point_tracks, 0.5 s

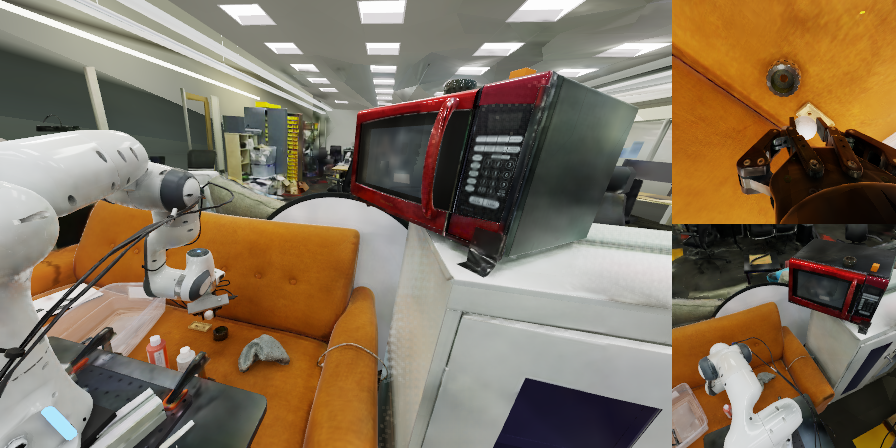R -542 389 1008, -17 84 51, -86 13 -49, 36. Camera 817, 7 -94 -34
0: (206.0, 295.8, 0.947)
1: (216.4, 313.1, 1.022)
2: (201.6, 317.3, 0.994)

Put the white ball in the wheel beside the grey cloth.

0: (224.8, 304.4, 0.916)
1: (225.5, 316.8, 1.001)
2: (212.8, 324.6, 0.956)
